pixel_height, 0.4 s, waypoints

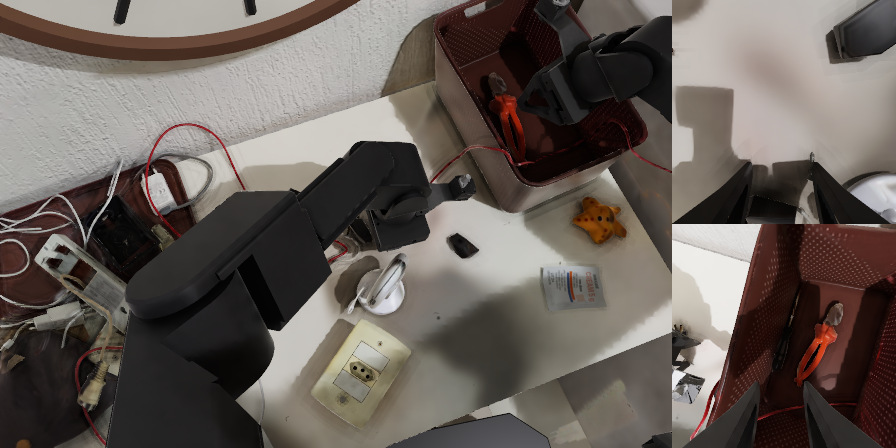R 249 660 448, -40 87 30, 76 12 64, 34. L 76 818 332, 1 100 1, 26 1 -97, 46. Base. Camera 834, 0 92 38, 100 0 0

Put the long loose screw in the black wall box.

R535096174500500500501 L389231018499500502501 B500500500
